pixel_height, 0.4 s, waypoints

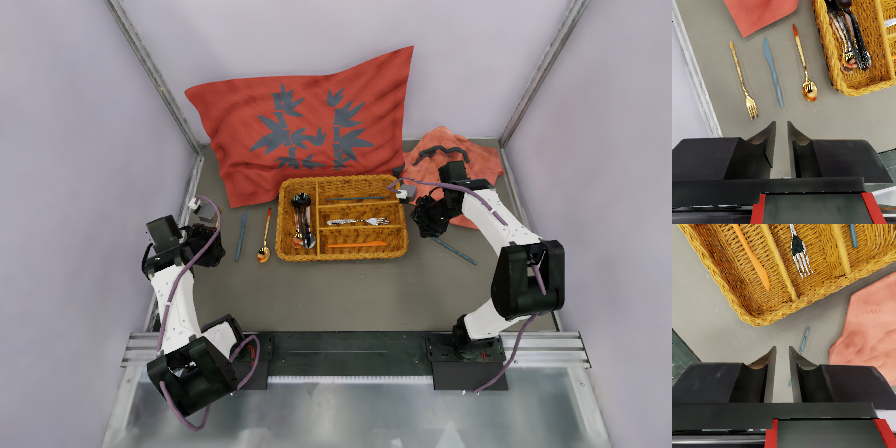R 220 853 468, -45 87 19, 42 2 91, 19. L -355 826 402, 19 71 68, 97 -1 -26, 18. Camera 963, -3 86 50, 100 4 0

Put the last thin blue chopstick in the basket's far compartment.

R454236077501525500499 L219250137500500500499
